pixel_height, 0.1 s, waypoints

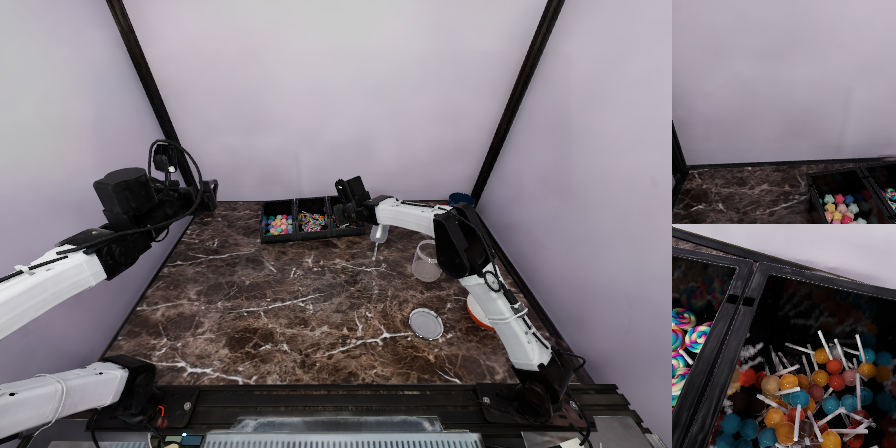R 22 566 735, -26 60 76, 93 -4 35, 12. L -337 328 536, 6 11 99, 100 -3 -6, 94. Camera 651, 0 64 76, 100 0 0

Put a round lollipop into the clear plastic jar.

R342210084501498496499 L195185323
